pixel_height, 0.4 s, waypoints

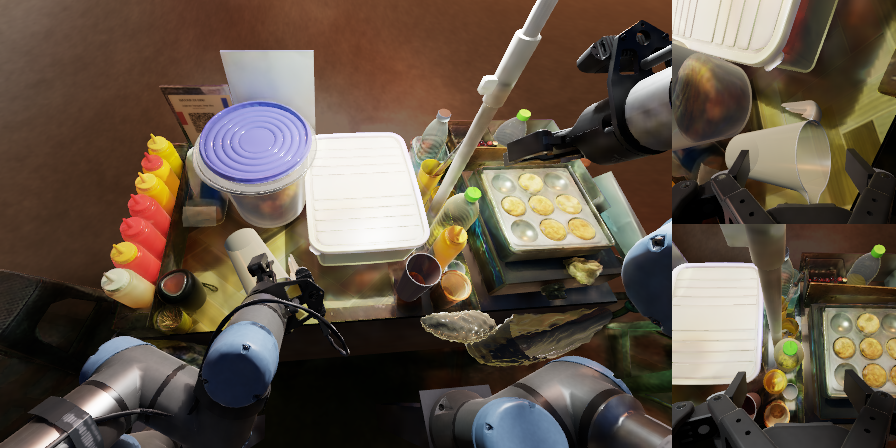R 324 345 329, -3 88 48, 100 -1 10, 88. L -97 609 213, -2 80 60, 39 56 -74, 87. Camera 758, 3 86 51, 100 -4 0

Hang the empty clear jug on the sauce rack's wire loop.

L281276130510520541501
